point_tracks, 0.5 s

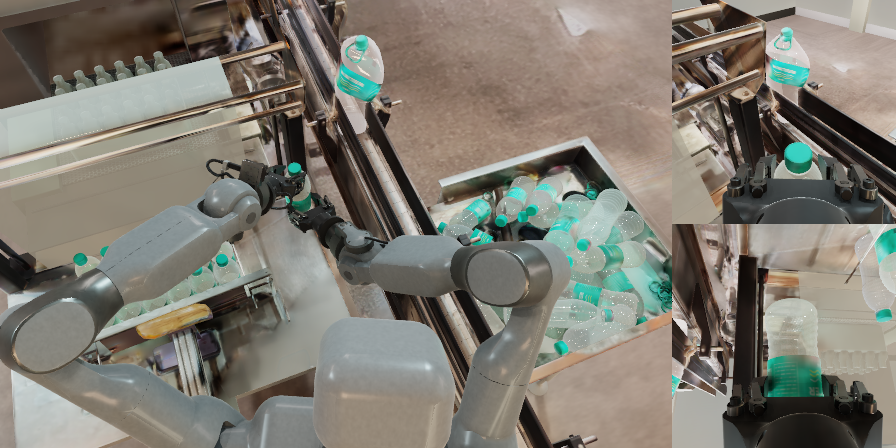R -90 -60 1261, -46 -45 77, -86 43 -27, 58. L -95 -119 1165, 30 -34 89, 93 31 -20, 49. Camera 1296, 0 -53 -85
0: (320.7, 221.1, 1.169)
1: (312.9, 192.6, 1.271)
2: (284.6, 206.1, 1.250)
10: (271.7, 186.0, 1.058)
11: (308.0, 175.6, 1.158)
12: (279.7, 166.6, 1.172)

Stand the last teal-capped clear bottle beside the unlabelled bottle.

0: (320.6, 221.0, 1.168)
1: (305.5, 196.1, 1.265)
2: (292.0, 202.5, 1.255)
10: (273.1, 184.9, 1.064)
11: (300.5, 171.9, 1.168)
12: (289.1, 168.3, 1.173)
